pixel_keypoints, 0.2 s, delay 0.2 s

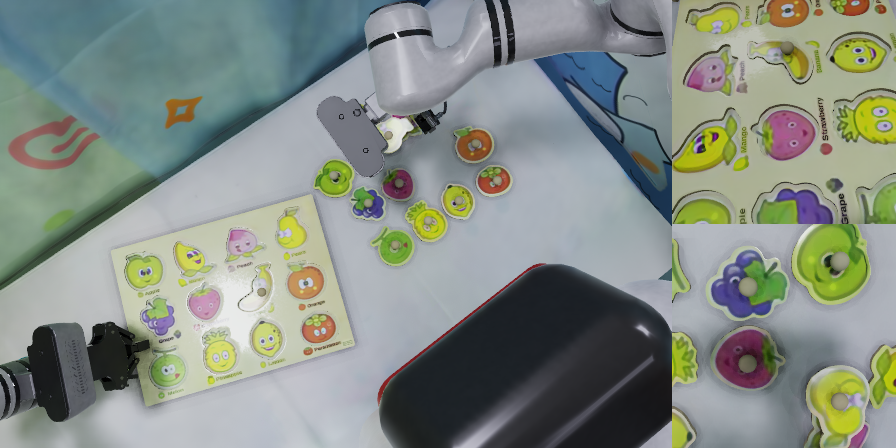R 107 -160 840, 16 -4 99, -59 -80 6, 23. L -269 167 830, 45 -7 89, 21 98 -3, 0. Camera 864, 0 -17 -99

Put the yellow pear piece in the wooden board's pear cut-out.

R543341535564380528544342531 L232718500
